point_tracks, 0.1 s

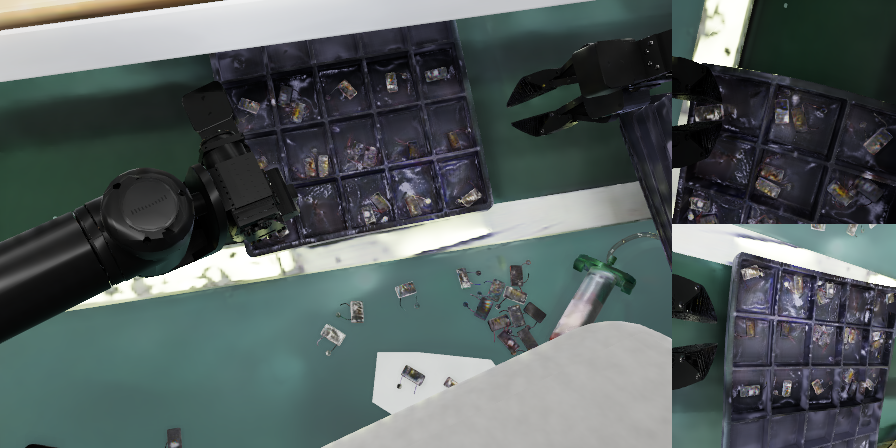R 241 -148 805, -52 13 84, -25 -97 -1, 20. L -84 -7 828, 4 10 99, 91 -42 1, 16. Camera 861, 0 -34 -94
0: (597.8, 83.8, 0.704)
1: (521.2, 127.3, 0.805)
2: (513.8, 98.3, 0.804)
10: (260.2, 207.5, 0.709)
11: (286.6, 213.1, 0.828)
12: (262.3, 224.2, 0.828)

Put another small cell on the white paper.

0: (597.7, 83.6, 0.704)
1: (521.1, 127.1, 0.805)
2: (513.7, 98.4, 0.805)
10: (260.8, 209.0, 0.709)
11: (284.8, 215.7, 0.828)
12: (265.2, 224.7, 0.828)
